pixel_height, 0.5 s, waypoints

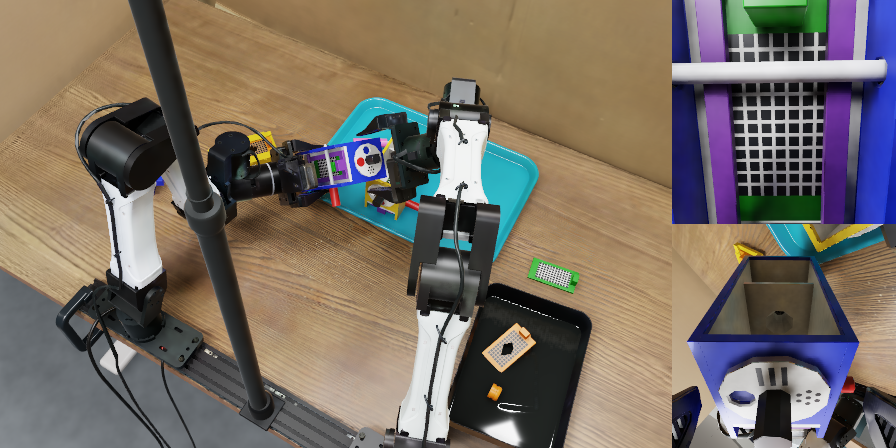R 48 871 718, -74 59 31, 18 62 -76, 89. L -26 935 758, 93 15 34, 18 62 -76, 70. Camera 1067, -1 83 56, 100 1 0

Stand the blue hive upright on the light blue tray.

R353163178500500500501 L325168132500500500460
